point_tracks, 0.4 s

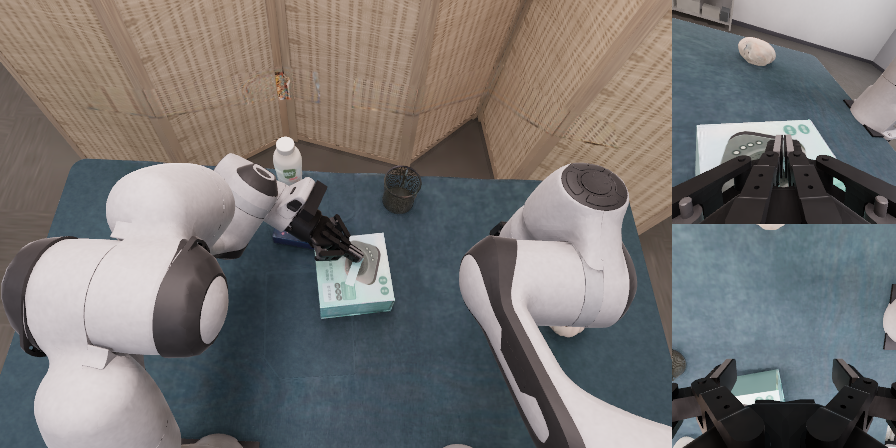R 272 98 784, -2 43 90, -5 90 -43, 85. L 38 64 969, 82 54 21, -27 67 -69, 2. Camera 1047, 2 -43 -90
0: (519.7, 255.2, 0.675)
1: (490.0, 252.3, 0.806)
2: (495.9, 310.3, 0.761)
10: (307.4, 223.8, 0.945)
11: (352.7, 257.7, 0.962)
12: (355.2, 250.3, 0.977)

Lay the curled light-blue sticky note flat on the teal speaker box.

10: (305.7, 223.1, 0.948)
11: (350.9, 256.5, 0.966)
12: (353.2, 249.8, 0.980)
